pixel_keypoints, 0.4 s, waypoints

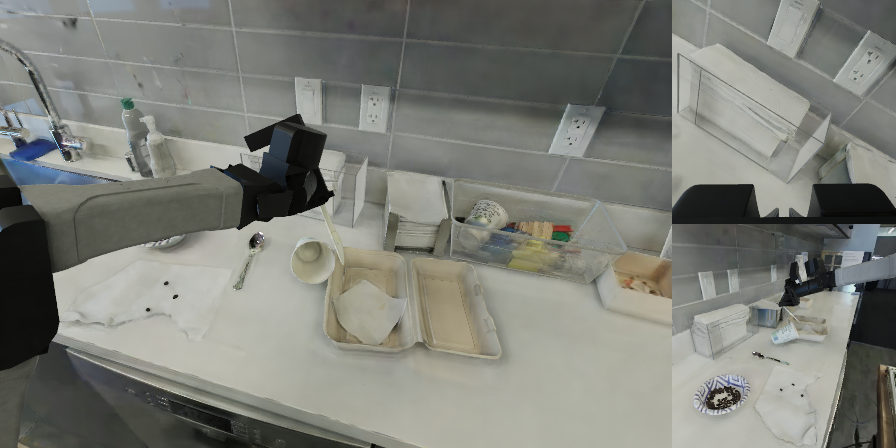R -36 -57 673, 8 -30 95, 92 -33 -18, 8. Camera 564, 2 -79 -62

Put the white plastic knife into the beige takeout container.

R497524529508543521517536524
